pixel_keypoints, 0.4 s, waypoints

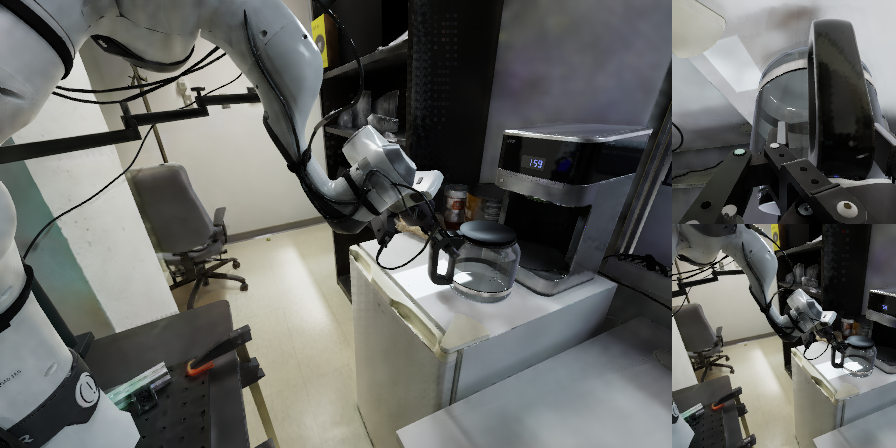R 267 58 653, 67 68 30, -1 -40 92, 59. Camera 462, -7 -91 -42

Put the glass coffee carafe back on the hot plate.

R584483500620549499606523508
